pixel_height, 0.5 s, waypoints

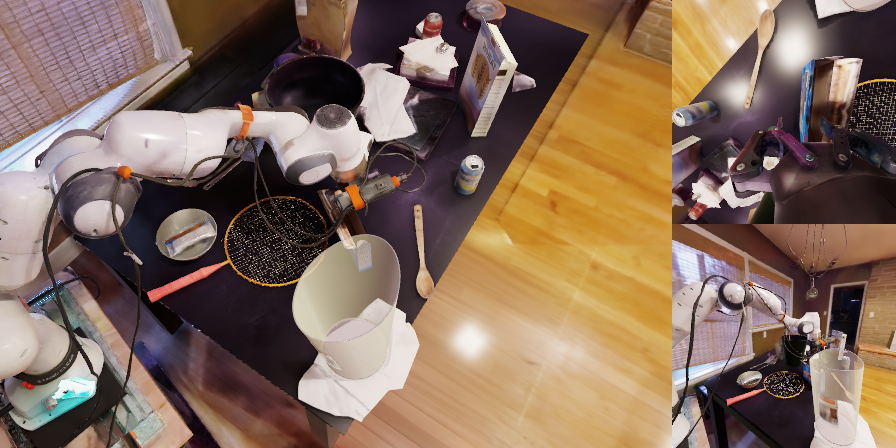R 57 996 685, 19 98 7, -91 20 -36, 69. Camera 1174, 0 85 53, 100 0 0

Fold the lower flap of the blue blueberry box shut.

R340207193514499467519
